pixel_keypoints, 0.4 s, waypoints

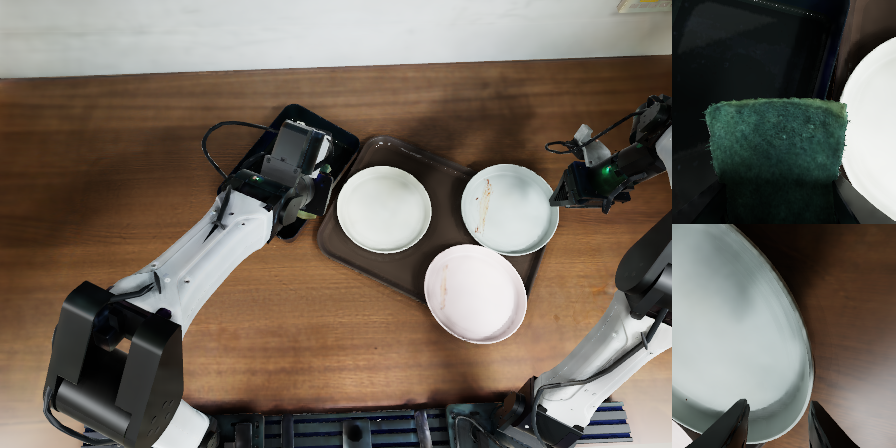R 419 -41 784, -26 34 90, 96 4 26, 30. L -47 -70 753, 15 -18 97, 96 26 -10, 42. Camera 790, 0 -36 -93

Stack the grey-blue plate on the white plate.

R794419480723458486748459487 L457452500478443503468439497
